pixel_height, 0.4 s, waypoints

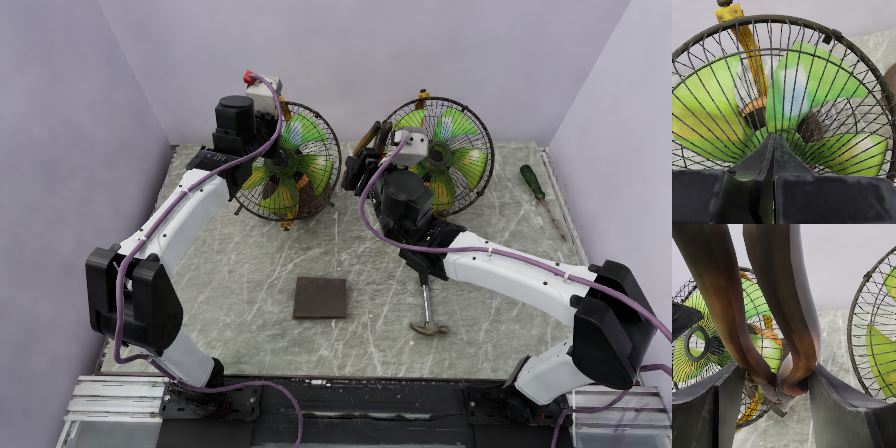R 36 556 535, -21 -3 98, 92 33 21, 45. L -142 590 647, 25 34 91, 96 -1 -27, 0. Camera 872, -2 82 57, 100 3 0

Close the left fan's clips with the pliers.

R365182286503538521455 L277143258494499502500
